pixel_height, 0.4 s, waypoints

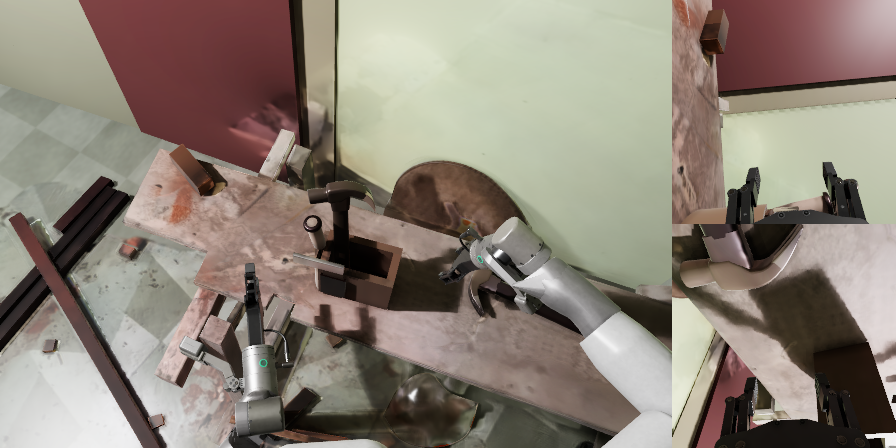R 243 1055 471, -22 93 29, -60 11 -79, 55. L -150 1003 421, -13 -2 99, 1 -100 -1, 61. Camera 1171, 1 88 47, 100 -1 0

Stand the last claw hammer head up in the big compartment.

R482272097485491484501 L252277167500500500500
